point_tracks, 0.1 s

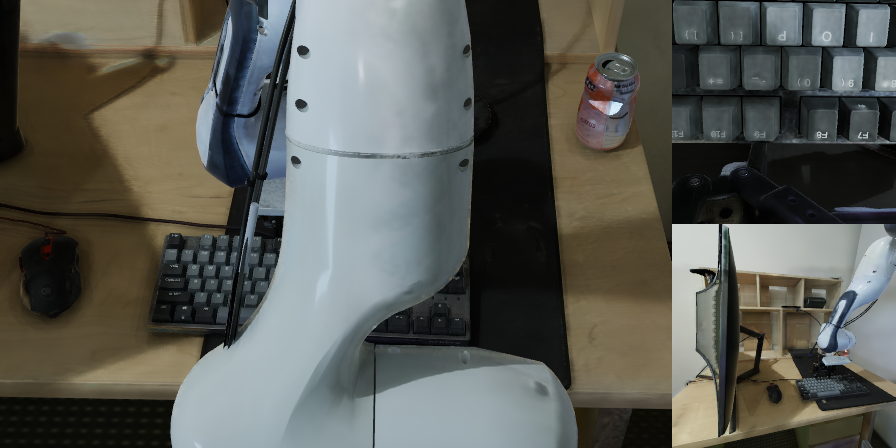R -22 21 1336, -1 68 74, -100 -6 4, 88. Camera 985, 0 -70 -71
0: (317.2, 170.3, 1.248)
1: (362.4, 244.6, 1.334)
2: (272.2, 239.5, 1.338)

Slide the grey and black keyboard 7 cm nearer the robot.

0: (313.0, 202.1, 1.219)
1: (360.6, 277.4, 1.303)
2: (268.0, 275.1, 1.305)
